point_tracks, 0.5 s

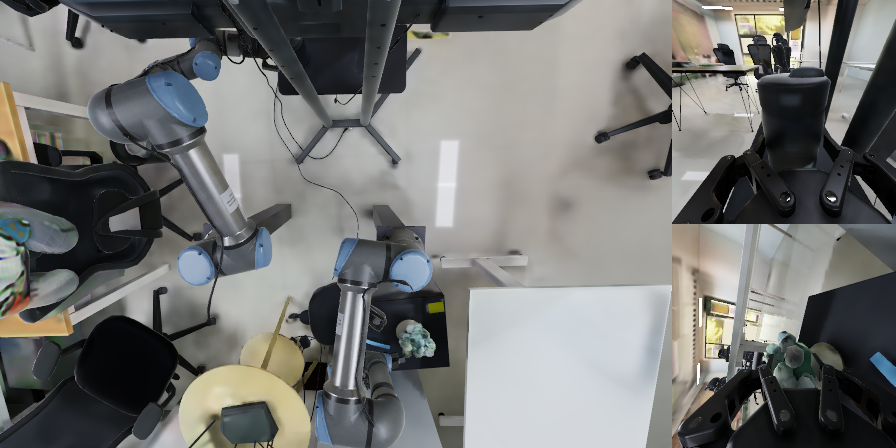R 281 585 1311, 96 -9 27, -26 9 96, 58. L -151 -605 1027, 98 -5 21, 2 99 15, 88. Camera 1840, -7 19 -98
0: (374.7, 363.1, 1.278)
1: (404.2, 360.3, 1.273)
2: (395.9, 354.2, 1.348)
10: (256.2, 45.7, 1.003)
11: (292.8, 65.0, 1.035)
12: (291.5, 31.4, 1.020)

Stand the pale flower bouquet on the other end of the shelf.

0: (381.4, 361.5, 1.287)
1: (408.5, 357.0, 1.301)
2: (404.2, 354.1, 1.338)
10: (221.4, 44.1, 0.999)
11: (259.3, 63.5, 1.032)
12: (257.5, 29.7, 1.016)
